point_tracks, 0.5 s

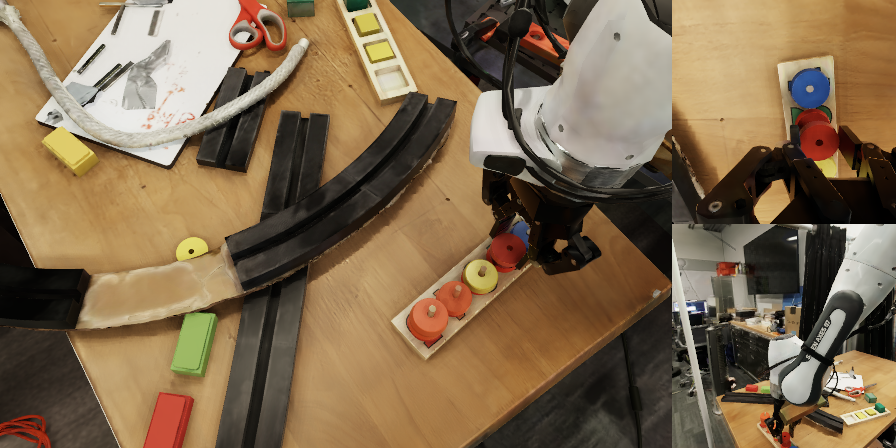R 192 21 603, 0 45 89, 53 76 -38, 36. Camera 596, 1 -45 -89
0: (553.0, 187.5, 0.496)
1: (497.5, 224.2, 0.614)
2: (531.6, 264.2, 0.593)

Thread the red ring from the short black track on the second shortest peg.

0: (552.0, 188.0, 0.503)
1: (507.9, 236.4, 0.614)
2: (520.0, 250.7, 0.607)
